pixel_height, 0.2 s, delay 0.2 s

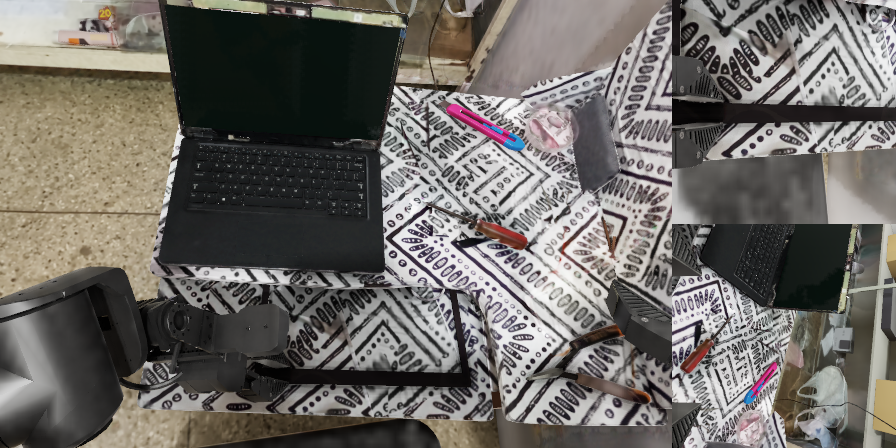R 351 380 153, -31 57 76, 93 1 37, 108. L -13 662 73, 48 88 -3, -1 -4 -100, 21. Camera 685, 10 90 43, 99 -11 0

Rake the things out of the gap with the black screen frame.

L258412022498501500479
